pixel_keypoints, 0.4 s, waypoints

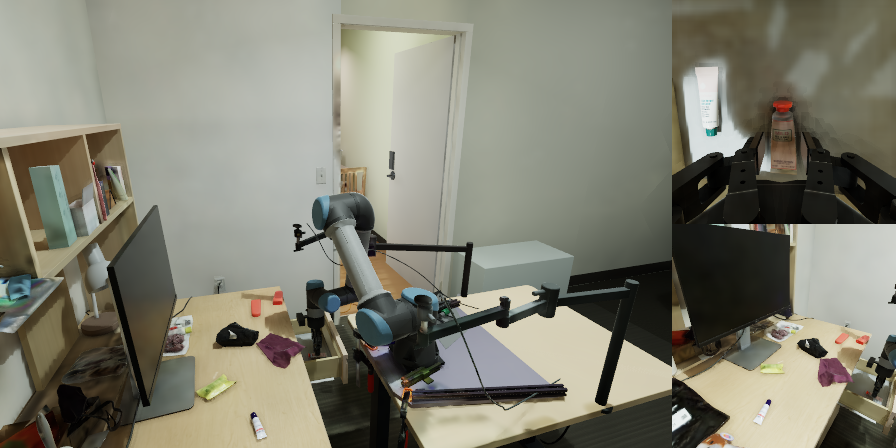R -83 541 1598, 2 99 13, -24 -12 96, 34. Camera 813, 0 -95 -30

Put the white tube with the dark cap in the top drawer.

R471614453471661454472649465
